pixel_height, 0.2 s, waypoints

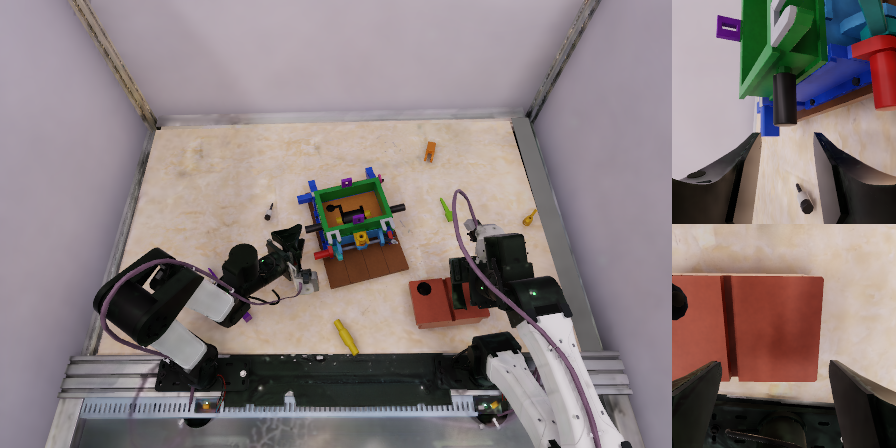R 268 835 303, -5 86 51, 99 0 10, 79. L -112 858 456, 74 20 64, 9 92 -39, 39. Camera 945, -3 87 49, 100 3 0

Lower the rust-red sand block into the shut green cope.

R475292110500499500501 L300237088499502499501
